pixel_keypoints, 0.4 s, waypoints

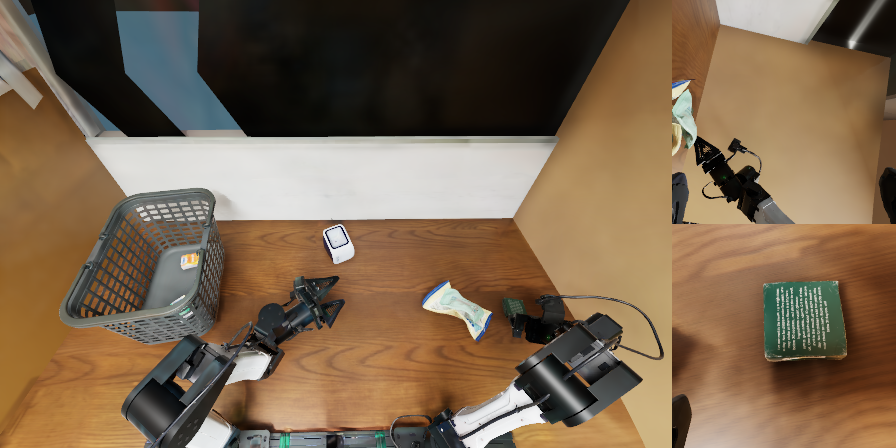R 575 291 816, 7 -1 100, 99 13 -7, 97. L 3 179 716, 82 -46 34, -19 -78 -60, 88. Camera 871, 1 -67 -74

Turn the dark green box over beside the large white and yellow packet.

R725667481673634486718643481 L462641500497580496505621503
